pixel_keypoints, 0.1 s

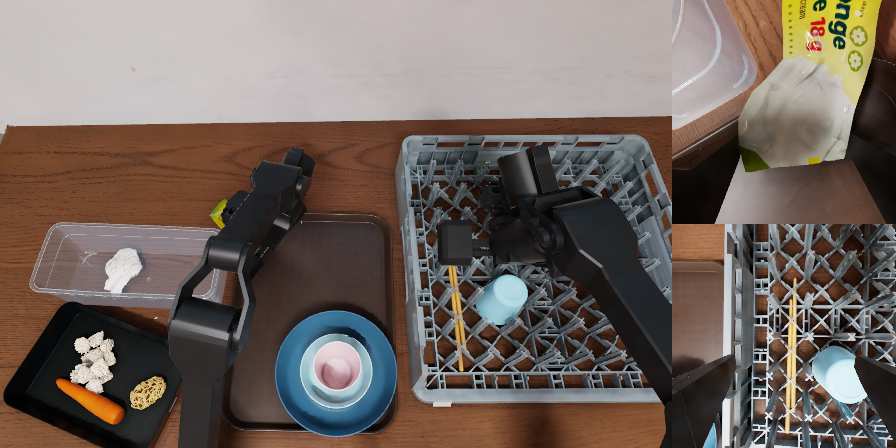R 229 39 702, -8 13 99, 100 3 8, 86. L -151 48 883, -38 42 82, 49 -67 56, 75. Camera 837, 0 -46 -89

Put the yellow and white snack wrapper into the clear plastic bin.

R685526500613536500682539500 L439498500435513499408562502
